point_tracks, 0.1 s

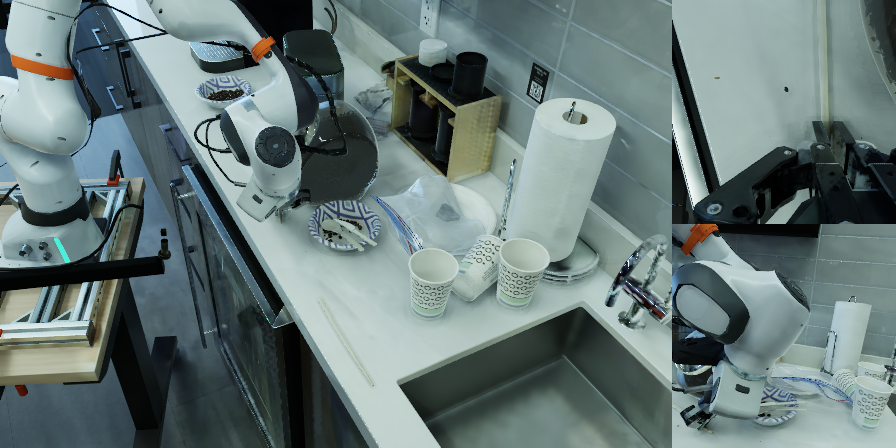R -122 -31 1424, -6 29 96, 99 -8 9, 12. Camera 921, 0 -76 -65
0: (278.7, 191.1, 1.309)
1: (272.6, 210.3, 1.423)
2: (287.1, 209.1, 1.426)

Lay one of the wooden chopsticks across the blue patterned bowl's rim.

0: (278.9, 190.5, 1.308)
1: (275.2, 210.1, 1.422)
2: (284.4, 209.4, 1.424)
